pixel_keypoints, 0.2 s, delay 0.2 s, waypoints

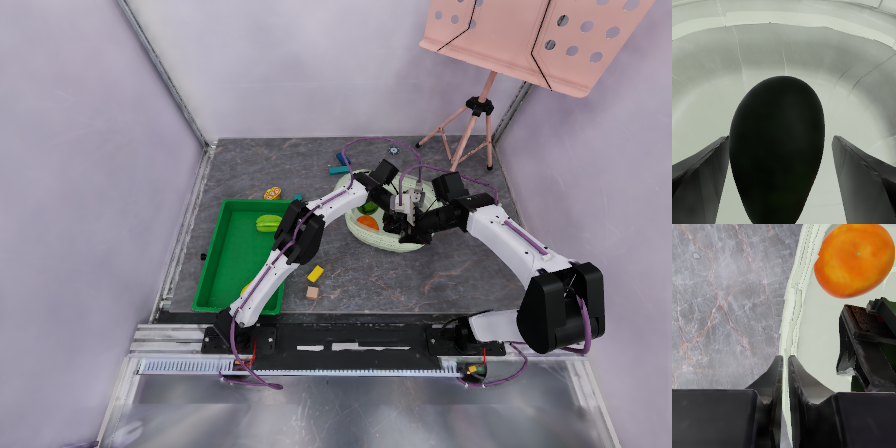R 181 40 809, -71 27 66, 14 -86 50, 4. L 229 2 940, 81 52 29, -31 79 -53, 74. Camera 855, -3 -49 -87

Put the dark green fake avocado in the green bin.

R605505501564525503565518498 L544470494569516495575485489
